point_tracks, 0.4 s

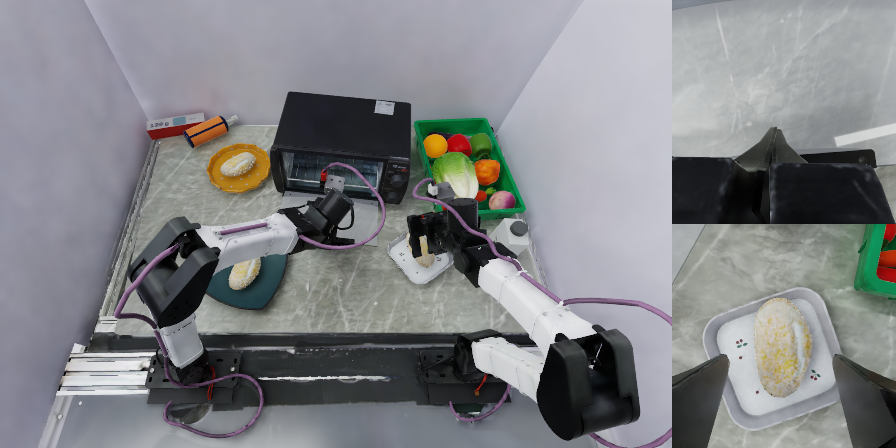R 232 30 868, -19 -28 94, 96 -25 12, 87. L -28 9 899, 11 -23 97, 98 18 -7, 0. Camera 855, 2 -51 -86
0: (452.1, 252.8, 0.755)
1: (408.1, 241.3, 0.862)
2: (447.4, 230.5, 0.874)
10: (318.1, 240.1, 0.783)
11: (329.1, 228.1, 0.899)
12: (321.6, 226.7, 0.900)

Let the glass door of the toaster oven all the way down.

0: (452.1, 252.9, 0.755)
1: (408.0, 241.4, 0.862)
2: (447.5, 230.4, 0.874)
10: (320.6, 253.2, 0.812)
11: (331.0, 240.1, 0.928)
12: (323.7, 238.7, 0.929)
